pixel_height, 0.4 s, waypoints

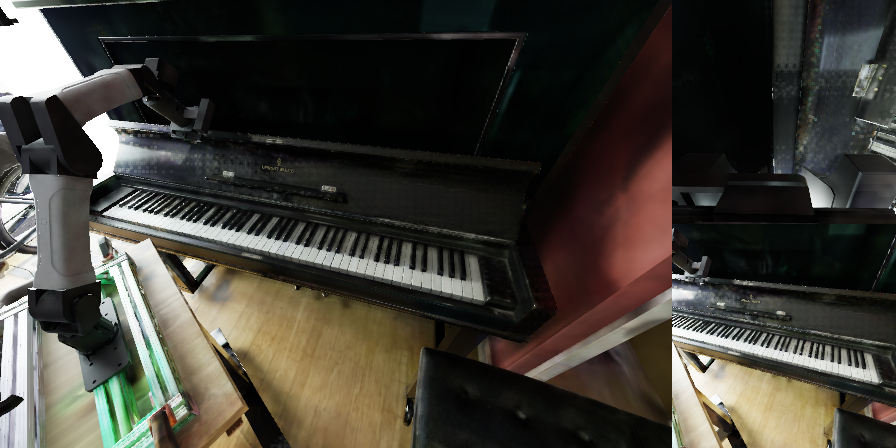R -482 324 789, 16 80 58, -21 60 -77, 52. Camera 537, -3 69 72, 100 4 0

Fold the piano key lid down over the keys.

R198136205499503500458
